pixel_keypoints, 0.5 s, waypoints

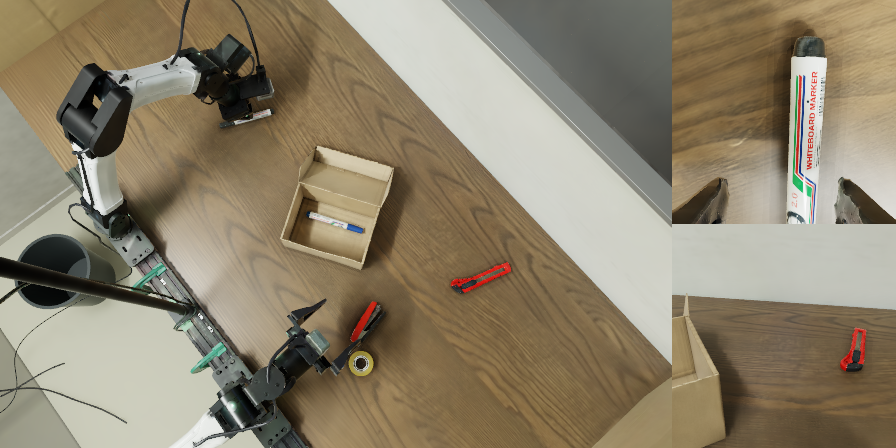R 5 195 1022, 74 -62 26, 67 70 -24, 97. L -222 -283 1279, 26 13 96, 30 93 -21, 40. Camera 1225, 0 -23 -97

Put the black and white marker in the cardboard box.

L389312519414357517406322519
